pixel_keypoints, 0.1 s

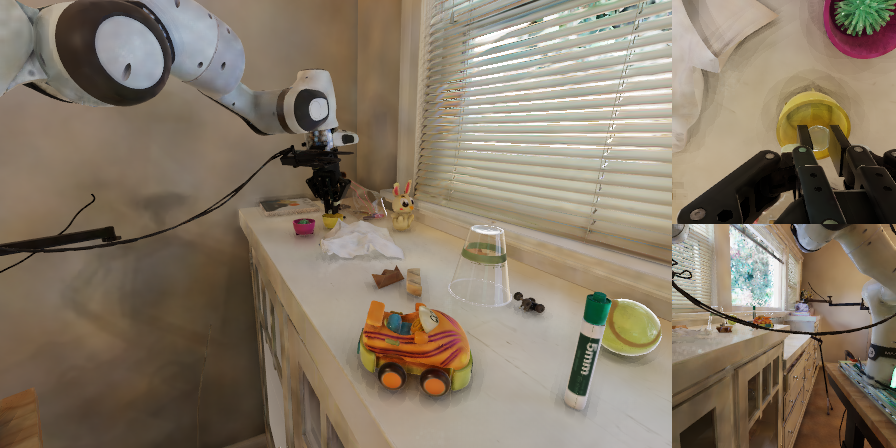R -13 -42 899, 11 91 41, -83 -14 54, 20. Camera 263, -1 -96 -28

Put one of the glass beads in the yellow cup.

R490413498498477504491476493
